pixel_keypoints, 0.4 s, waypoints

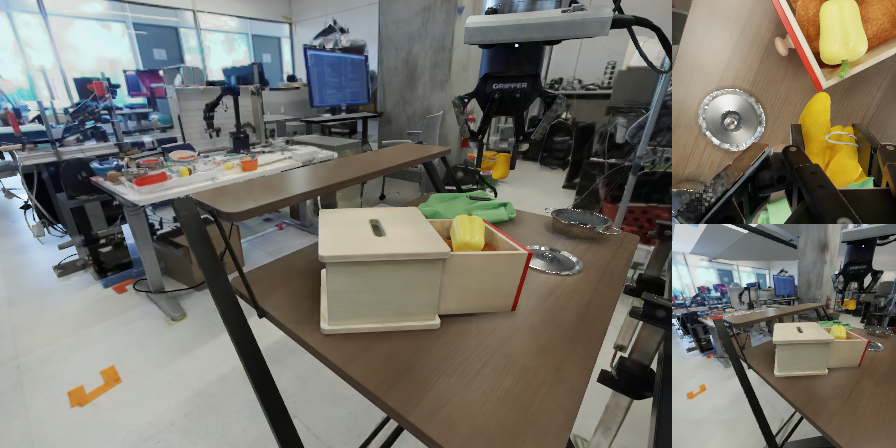R 236 -94 483, 2 93 37, -93 -11 34, 41. Camera 283, -3 -92 -39

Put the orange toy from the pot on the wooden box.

R568264322572421362556421327
